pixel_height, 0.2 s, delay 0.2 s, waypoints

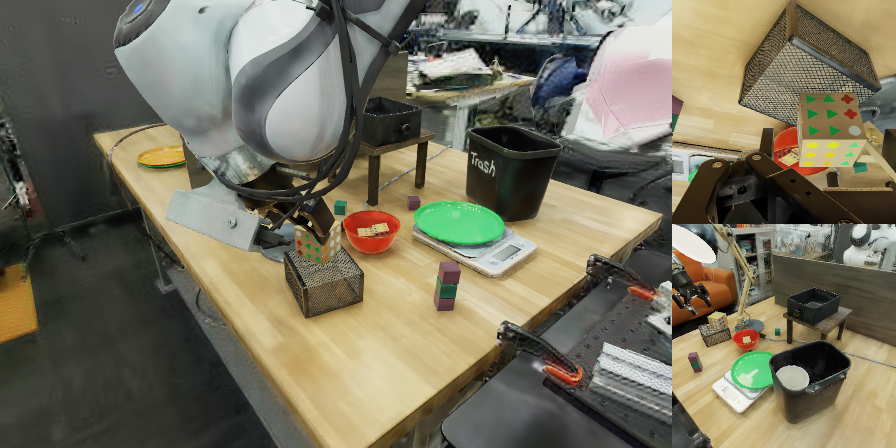R -57 299 509, 29 85 43, -83 -1 56, 79. Camera 434, -1 49 87, 100 2 0

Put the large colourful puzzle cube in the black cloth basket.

R304225130508505494499
